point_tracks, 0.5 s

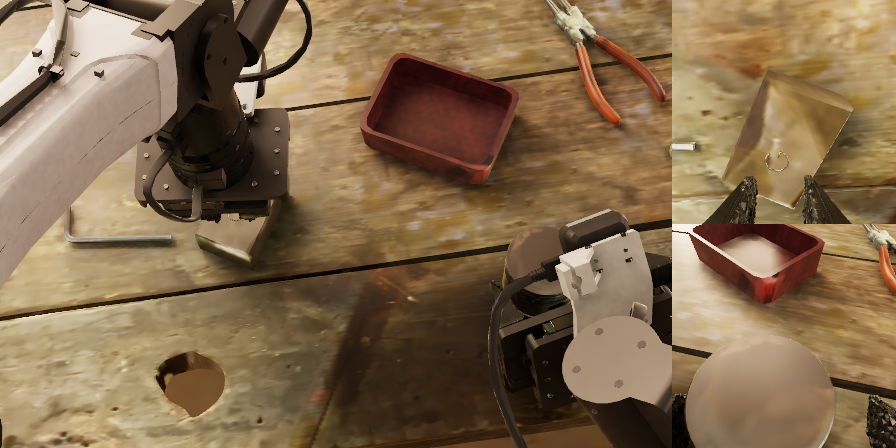R 160 38 789, -25 -56 79, 94 -34 6, 86. L -77 -14 803, 7 37 93, 100 -3 -6, 25. Camera 761, -8 -43 -90
0: (631.2, 388.7, 0.694)
1: (487.2, 301.3, 0.786)
2: (622.2, 252.2, 0.792)
10: (203.3, 133.0, 0.691)
11: (263.3, 203.8, 0.801)
12: (202.9, 205.8, 0.804)

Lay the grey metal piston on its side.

0: (619.4, 380.1, 0.694)
1: (473.1, 295.9, 0.784)
2: (606.6, 243.6, 0.792)
10: (202.5, 136.2, 0.700)
11: (263.3, 202.5, 0.811)
12: (204.0, 204.2, 0.814)
